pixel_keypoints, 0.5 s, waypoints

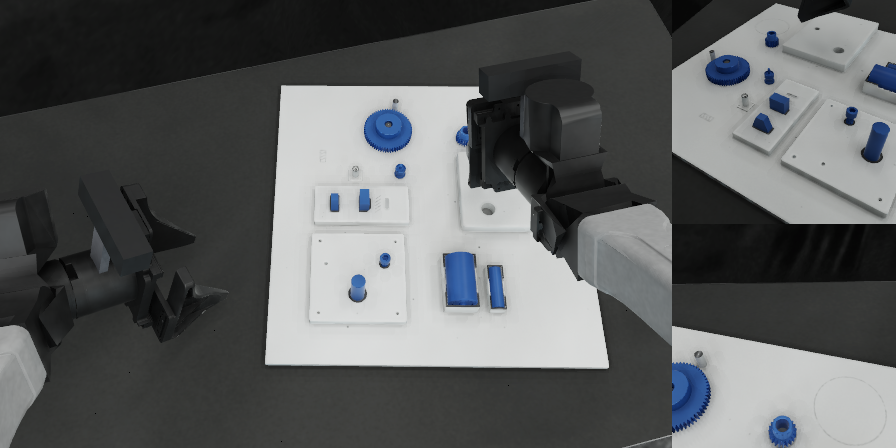R 179 -86 804, -18 -51 84, 98 -20 9, 39. L -144 48 725, 78 -25 57, 53 76 -38, 73. Camera 763, -1 -44 -90

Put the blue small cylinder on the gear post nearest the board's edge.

R675415548615361544658349544 L255622500386620500346517500
